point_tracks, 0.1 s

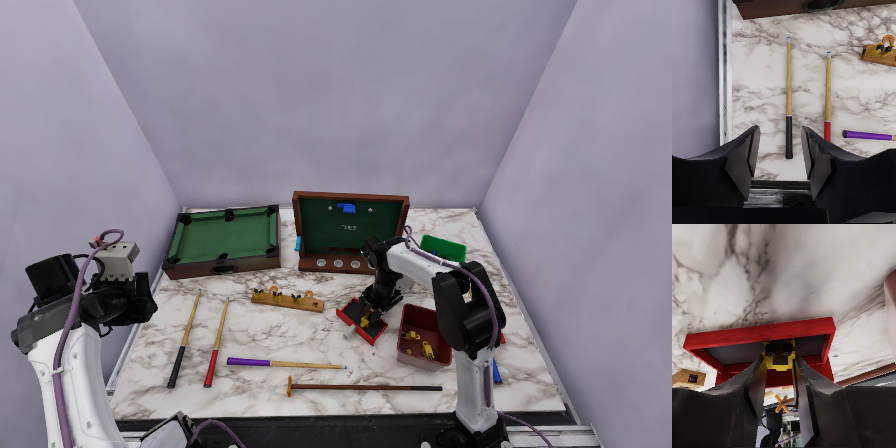R 94 266 867, -7 78 63, 66 51 -55, 27. L -426 180 672, -4 -2 100, 100 -3 4, 41. Camera 840, 1 -68 -73
0: (375.7, 290.7, 0.792)
1: (363.2, 312.3, 0.880)
2: (375.4, 323.6, 0.854)
10: (102.1, 325.3, 0.552)
11: (155.9, 305.4, 0.673)
12: (127.3, 306.5, 0.671)

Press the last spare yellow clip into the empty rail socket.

0: (377.4, 285.5, 0.753)
1: (367.4, 309.5, 0.839)
2: (372.8, 314.5, 0.828)
10: (102.1, 325.4, 0.552)
11: (156.1, 305.4, 0.673)
12: (127.2, 306.5, 0.671)
